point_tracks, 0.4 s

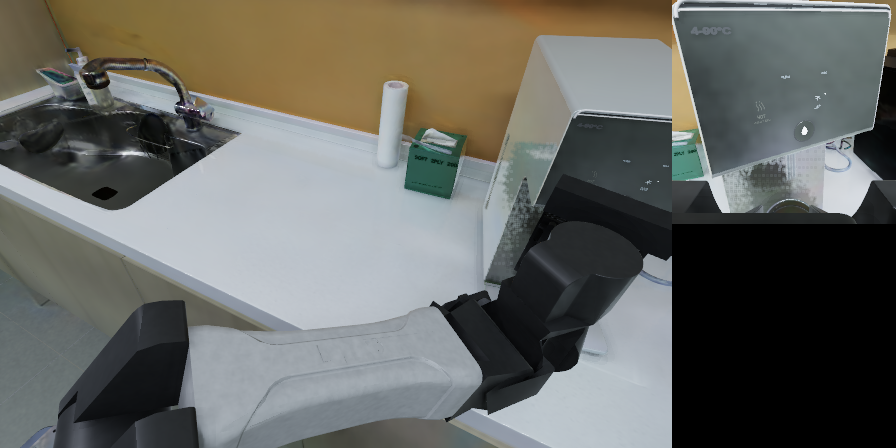R 282 35 452, 62 -50 60, 78 44 -44, 40. Camera 544, 0 -76 -65
0: (542.1, 318.3, 0.379)
1: (545.6, 241.7, 0.465)
2: (598.5, 265.2, 0.438)

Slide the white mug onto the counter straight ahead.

0: (485.3, 339.9, 0.422)
1: (513.4, 275.1, 0.503)
2: (558.0, 302.7, 0.470)
